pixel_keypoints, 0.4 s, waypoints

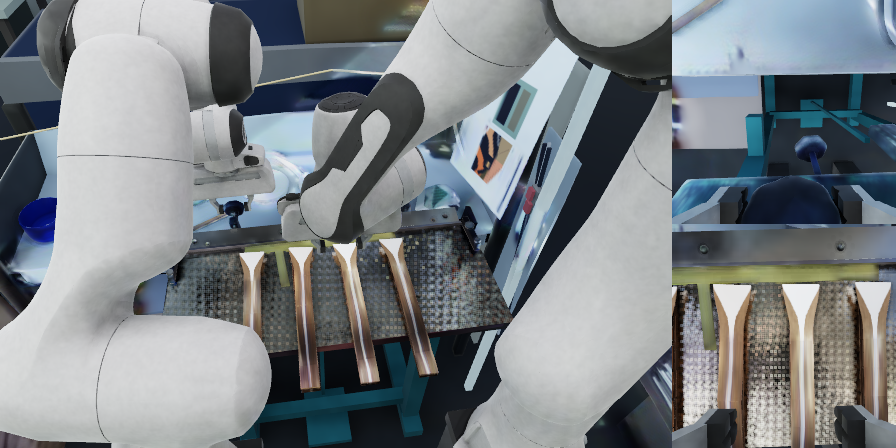R 9 36 826, 0 71 70, 99 -9 9, 57. L -234 -38 1068, 5 84 53, 99 -11 8, 48. Camera 744, 0 -72 -70

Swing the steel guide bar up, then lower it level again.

R506454500483534500528527500 L391411517411480513386484513
